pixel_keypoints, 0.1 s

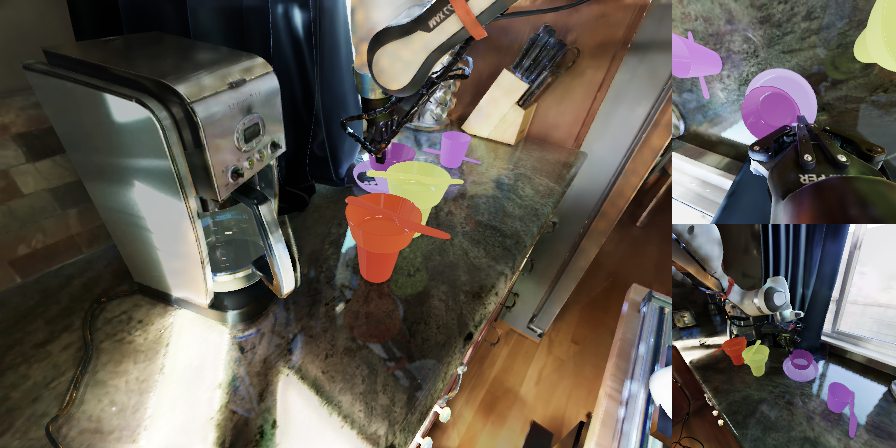R 106 -156 769, 13 66 74, -54 68 -51, 2. Camera 426, 0 -80 -60

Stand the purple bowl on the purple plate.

R543338507546403504542408508
